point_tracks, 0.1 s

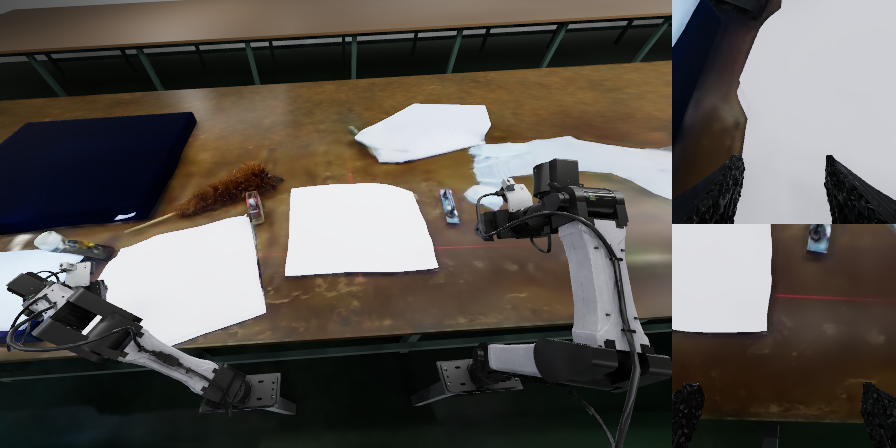R 409 14 663, -2 18 98, 100 -6 3, 94. L -769 212 828, -35 7 93, 93 -13 35, 51. Camera 857, -3 -62 -78
0: (531.6, 220.2, 0.545)
1: (474.0, 230.8, 0.661)
2: (517.6, 227.9, 0.664)
10: (72.5, 297.9, 0.715)
11: (108.9, 288.1, 0.840)
12: (80.9, 292.9, 0.815)

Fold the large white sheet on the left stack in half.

10: (60.0, 304.4, 0.731)
11: (97.2, 292.4, 0.855)
12: (69.8, 296.7, 0.831)
